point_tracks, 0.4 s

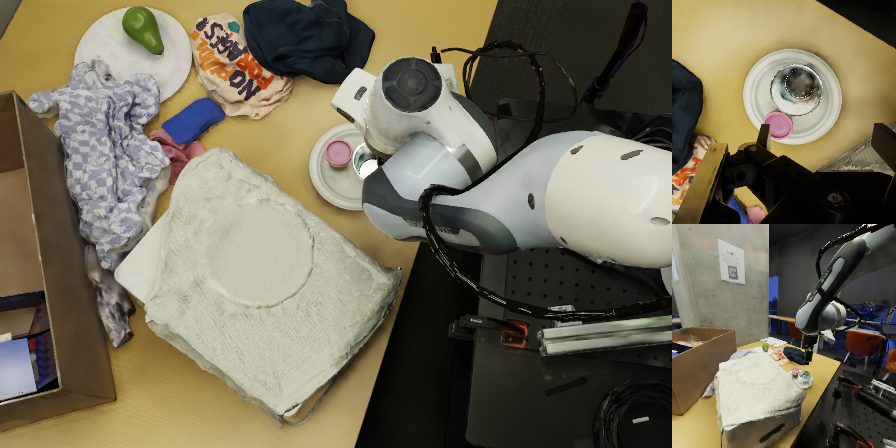R 72 -116 1173, -5 13 99, 17 98 -12, 88. Camera 1274, 0 -29 -96
0: (389.2, 133.0, 1.054)
1: (374.4, 119.5, 1.180)
2: (386.5, 184.4, 1.167)

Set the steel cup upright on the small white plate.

0: (388.2, 132.5, 1.052)
1: (375.6, 119.1, 1.178)
2: (386.8, 184.2, 1.164)
